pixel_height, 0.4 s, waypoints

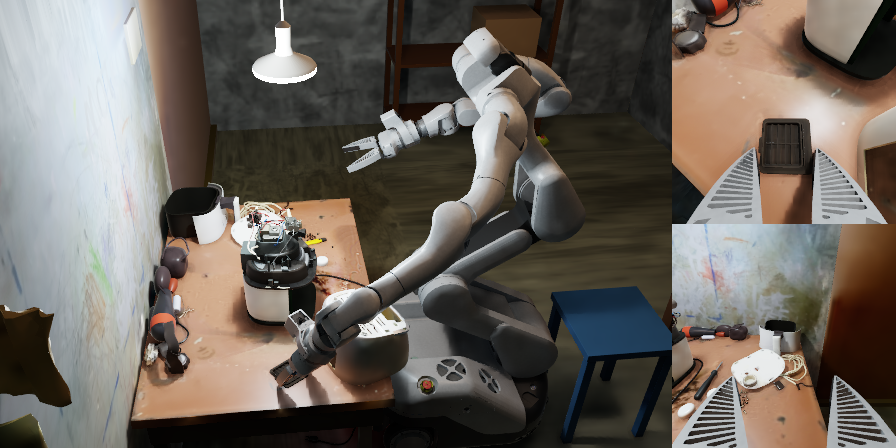R 39 1048 1907, -92 38 -9, -10 -1 99, 119. L -106 1251 1166, -32 87 38, 76 0 65, 73. Camera 1269, 0 56 83, 100 0 0

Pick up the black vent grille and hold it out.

L294373018500501500479
